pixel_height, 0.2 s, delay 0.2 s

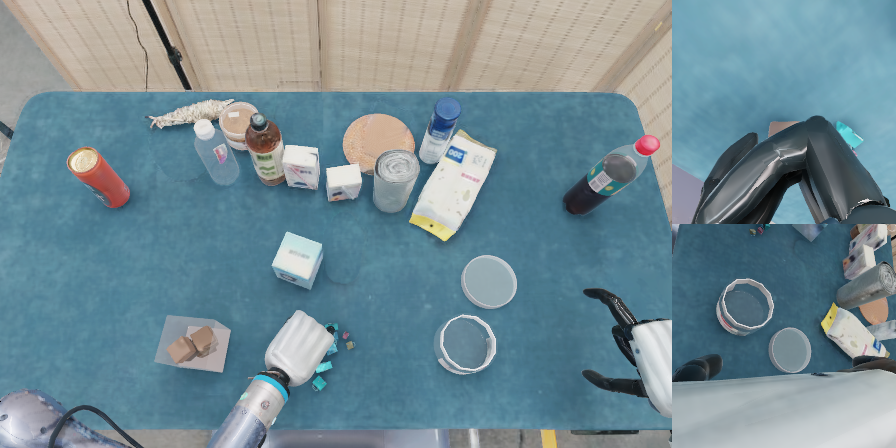R 344 618 81, -55 75 36, -6 -46 88, 102, tips -16 72 136, -21 160 137, -27 79 86, -39 82 70, -56 79 65. L -54 820 81, 6 100 -6, 67 0 74, 44, tips 10 94 118, 28 132 139, 30 80 88, 41 83 68, 58 79 64. Camera 846, 0 93 36, 100 0 0

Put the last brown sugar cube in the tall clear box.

R591335227500500500501i500500500r500500500l500500500 L310352018500500500491i500500500m500500500
